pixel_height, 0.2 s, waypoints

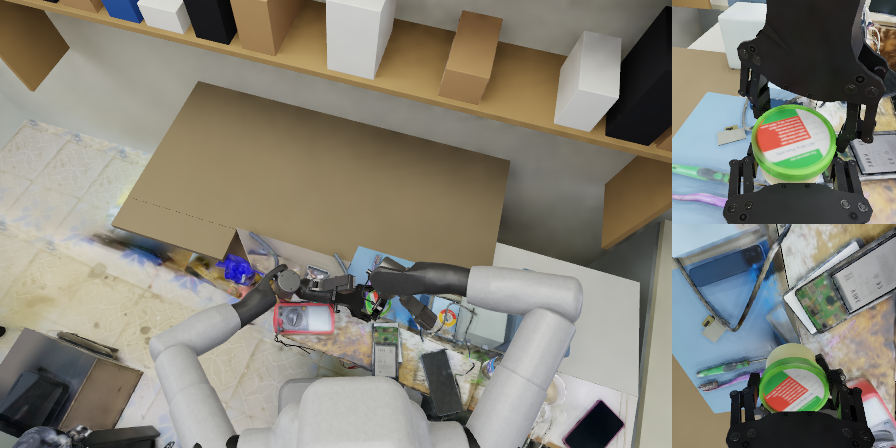R 128 1134 298, 1 100 0, -56 0 -83, 68. L 114 1165 306, 94 31 -13, -13 0 -99, 64. Camera 1245, 0 90 43, 100 0 0

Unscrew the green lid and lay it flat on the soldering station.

R383304111500482500460 L376305080500500500458
